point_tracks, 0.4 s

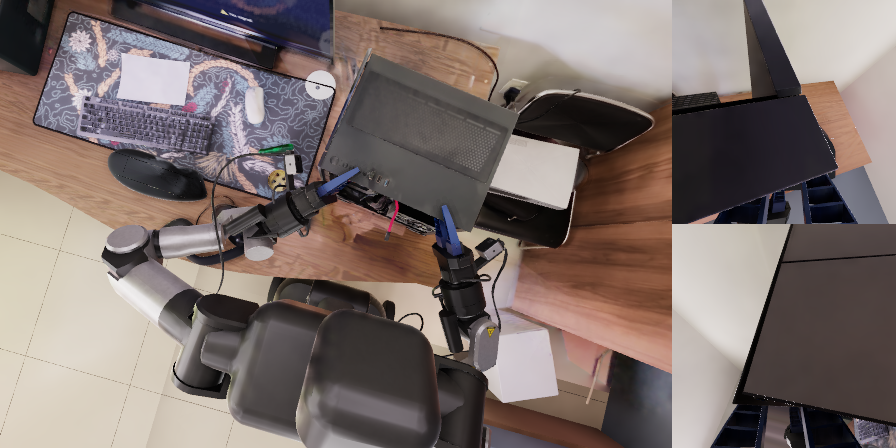R 221 -27 708, -28 -93 -23, -9 -21 97, 26. L 42 -106 712, 83 -46 -32, -30 12 -95, 24. Camera 1076, 0 -6 -100
0: (452.4, 262.5, 0.736)
1: (445.1, 212.9, 0.686)
2: (436.5, 209.1, 0.731)
10: (310.1, 201.2, 0.751)
11: (353.0, 173.9, 0.692)
12: (358.1, 174.3, 0.733)

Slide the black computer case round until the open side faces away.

0: (463.3, 265.7, 0.732)
1: (452.2, 215.7, 0.693)
2: (448.1, 213.9, 0.713)
10: (314.2, 211.1, 0.743)
11: (359.0, 184.5, 0.692)
12: (361.4, 184.3, 0.711)
